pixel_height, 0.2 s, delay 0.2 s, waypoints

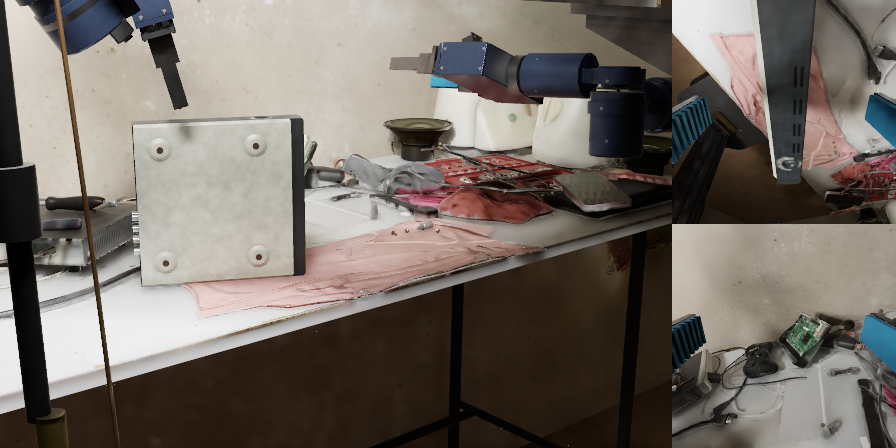R 118 168 1436, -75 6 66, 64 34 69, 91. L -188 157 1177, 25 97 5, -20 0 98, 92. Camera 394, 0 26 97, 100 0 0

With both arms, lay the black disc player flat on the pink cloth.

R352084229525438513501 L175091236501500501500
